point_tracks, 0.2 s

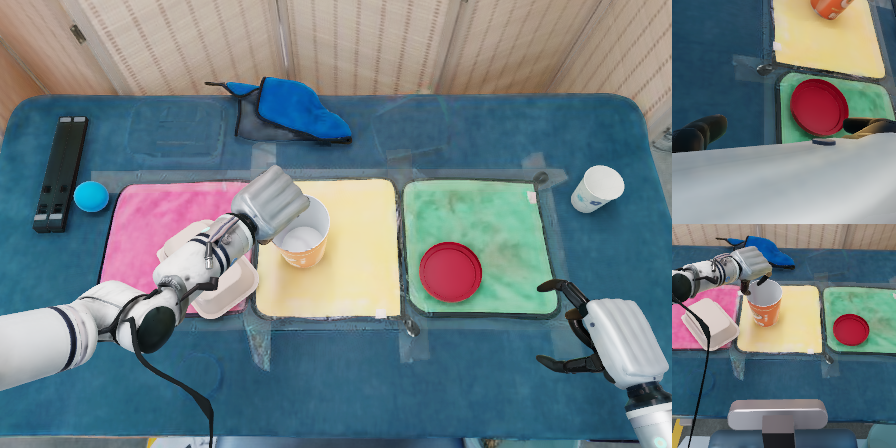R 300 143 658, -64 4 76, 4 -100 9, 88, tips -6 79 140, -13 154 146, -20 83 87, -35 85 75, -54 85 73. L -93 0 754, 3 39 92, 63 -72 29, 33, tips 3 96 125, 20 125 146, 23 82 86, 33 89 71, 50 88 64. Camera 850, -2 -41 -91
0: (642.4, 336.4, 0.566)
1: (545.8, 362.8, 0.653)
2: (545.6, 286.3, 0.663)
3: (-0.006, 0.079, 0.140)
4: (-0.013, 0.154, 0.146)
5: (-0.020, 0.083, 0.087)
6: (-0.035, 0.085, 0.075)
7: (-0.054, 0.085, 0.073)
10: (266.9, 190.1, 0.643)
11: (290.0, 212.5, 0.761)
12: (268.6, 235.7, 0.746)
13: (0.003, 0.096, 0.125)
14: (0.020, 0.125, 0.146)
15: (0.023, 0.082, 0.086)
16: (0.033, 0.089, 0.071)
17: (0.050, 0.088, 0.064)

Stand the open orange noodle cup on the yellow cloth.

0: (642.4, 336.6, 0.566)
1: (545.8, 365.2, 0.653)
2: (545.6, 284.3, 0.663)
10: (260.5, 197.8, 0.638)
11: (287.7, 216.4, 0.756)
12: (262.4, 242.6, 0.741)
